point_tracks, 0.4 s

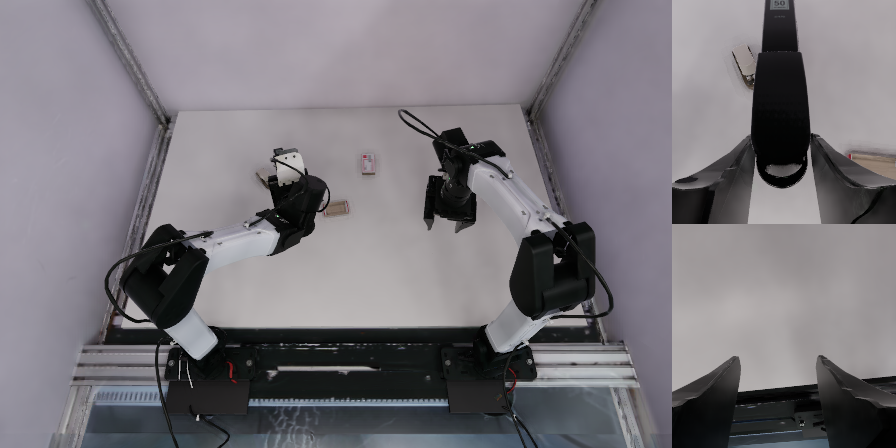R 251 -1 935, 6 32 94, 99 11 -10, 52. L -115 -85 991, -25 -61 75, 96 -24 13, 38. Camera 957, -3 -49 -87
0: (456.1, 204.3, 0.822)
1: (428.9, 221.8, 0.939)
2: (460.4, 225.3, 0.931)
10: (298.2, 218.8, 0.901)
11: (300.6, 186.6, 0.994)
12: (277.6, 191.9, 0.987)

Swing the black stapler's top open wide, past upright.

0: (456.1, 204.4, 0.822)
1: (429.2, 221.9, 0.939)
2: (460.2, 225.3, 0.932)
10: (313.9, 234.3, 0.867)
11: (308.8, 199.3, 0.955)
12: (300.5, 201.2, 0.953)
